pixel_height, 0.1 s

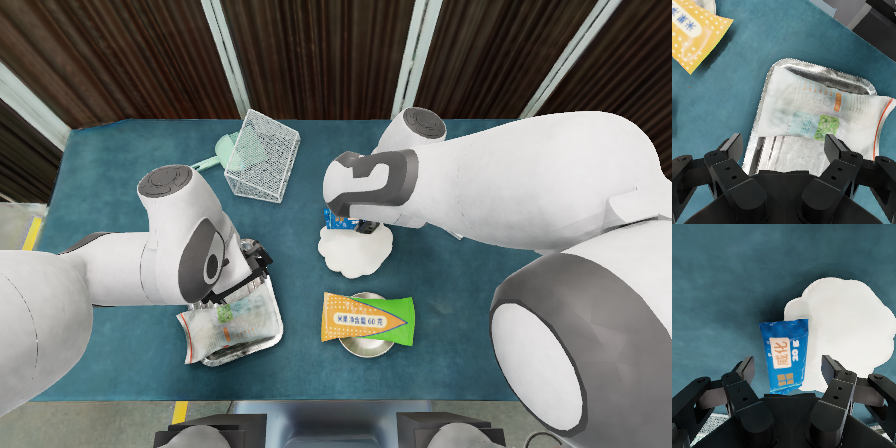R 51 775 362, -25 97 0, 1 0 -100, 70. L -186 740 182, 10 98 -19, -83 -2 -56, 85. Camera 843, 0 92 39, 100 0 0

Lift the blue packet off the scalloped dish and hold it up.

R358214056500500500501 L261290101503487502500
